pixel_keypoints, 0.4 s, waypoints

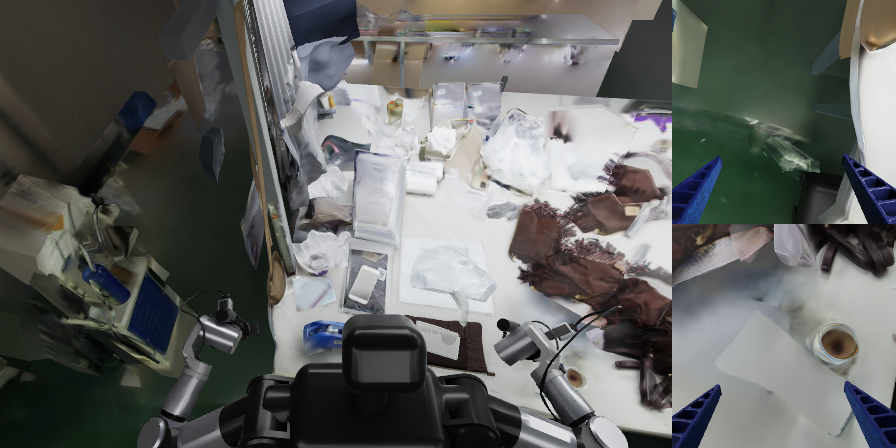R 688 401 1172, 72 24 65, 31 73 -61, 102. L -340 378 1265, -5 23 97, 98 -19 10, 102. Camera 1356, -3 -57 -82

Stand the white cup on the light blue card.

R731712515740689499757754498 L395665500422656500384669500
